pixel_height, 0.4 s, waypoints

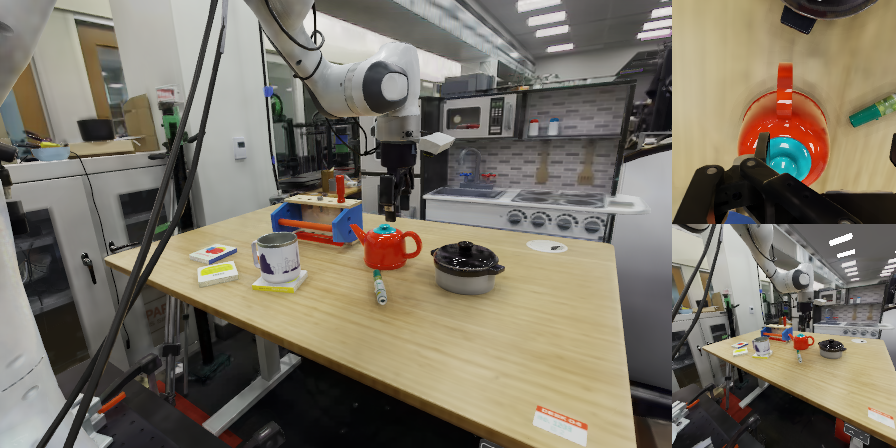R 129 214 746, 0 100 2, -49 2 -87, 88. Camera 348, -2 29 96, 100 6 0

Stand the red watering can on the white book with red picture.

R416220120498500500501
